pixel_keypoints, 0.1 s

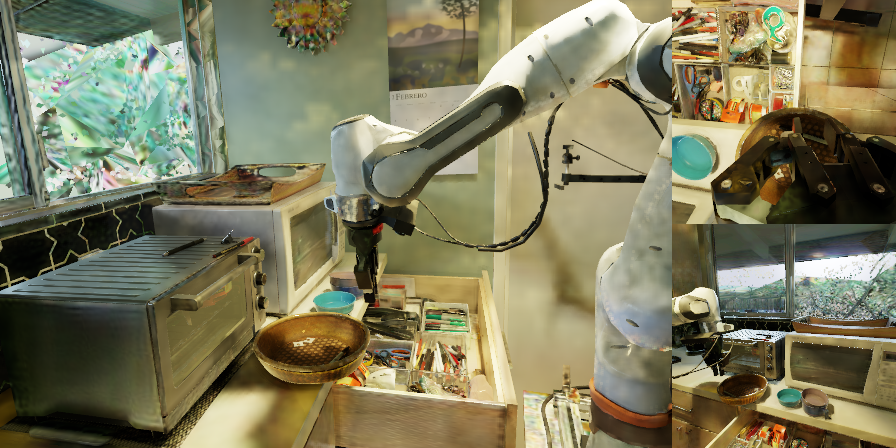R 71 138 895, 13 93 35, -22 37 -90, 30. Camera 741, -5 -97 -22

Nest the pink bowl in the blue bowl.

R524513553531583548527598556
